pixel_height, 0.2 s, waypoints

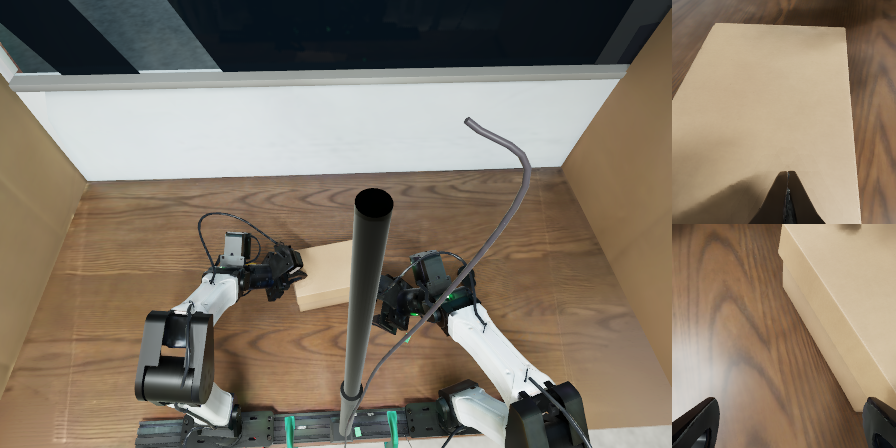R 91 853 351, -70 68 21, 25 -5 97, 72. L -73 871 435, 82 50 27, 32 0 -95, 0. Camera 1008, 1 83 56, 100 -1 0

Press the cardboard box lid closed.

R375303162499517504505 L303283105494498503501
